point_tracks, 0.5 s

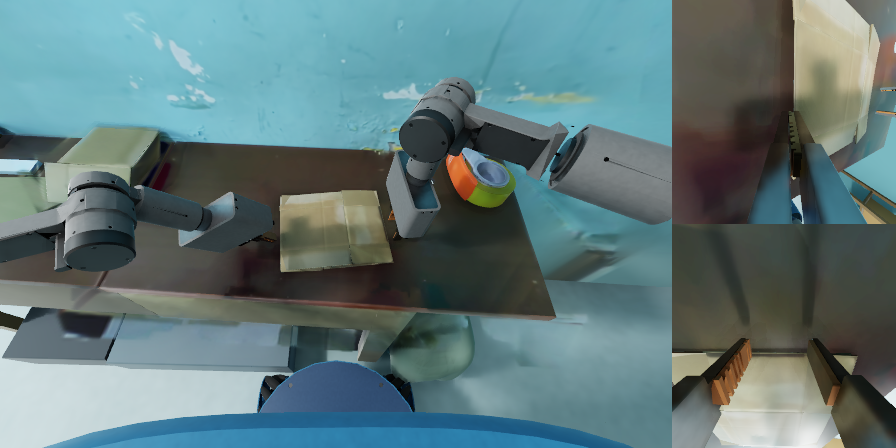R 125 4 614, -7 55 83, 11 84 -54, 44. L -134 27 590, 51 22 83, 83 -37 -41, 0. Base. Head 0 57. Camera 545, 0 -54 -84
0: (411.8, 189.1, 0.514)
1: (392.2, 213.5, 0.631)
2: (398.8, 238.9, 0.597)
10: (220.2, 224.2, 0.490)
11: (273.6, 235.4, 0.586)
12: (266.3, 238.9, 0.594)
base: (0.000, 0.000, 0.000)
head: (0.001, 0.998)

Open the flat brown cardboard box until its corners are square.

0: (408.4, 191.6, 0.517)
1: (392.2, 215.6, 0.634)
2: (398.8, 240.6, 0.600)
10: (222.2, 226.4, 0.495)
11: (274.8, 237.1, 0.590)
12: (267.5, 240.5, 0.599)
